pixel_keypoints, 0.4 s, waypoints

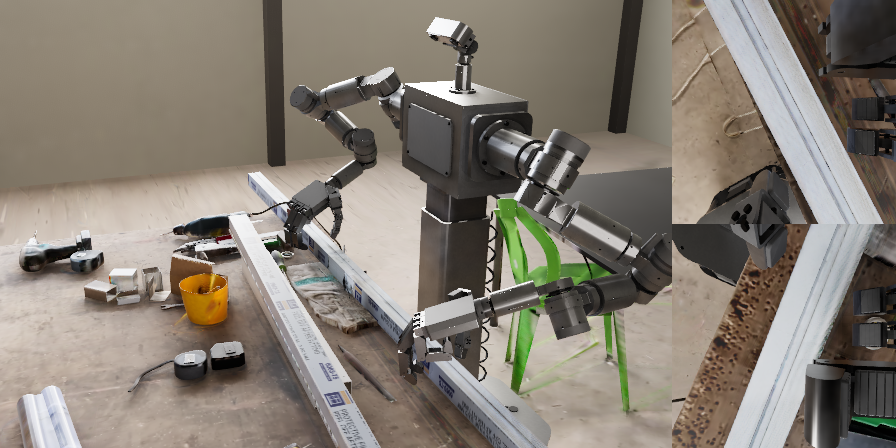R -54 37 2261, 21 92 34, 97 -24 7, 75, tips -59 -51 145, -81 -137 145, -57 -156 143, -6 -90 63. L 218 285 1593, 26 85 47, -88 40 -24, 73, tips -58 71 137, -71 150 129, -51 179 130, -11 105 33. Camera 861, 0 -94 -34

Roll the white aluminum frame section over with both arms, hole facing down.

R473465500464527500498514500i500501500m500501500r500500499 L593640500583724500624692501t500500500i500500500m500500500r500500500
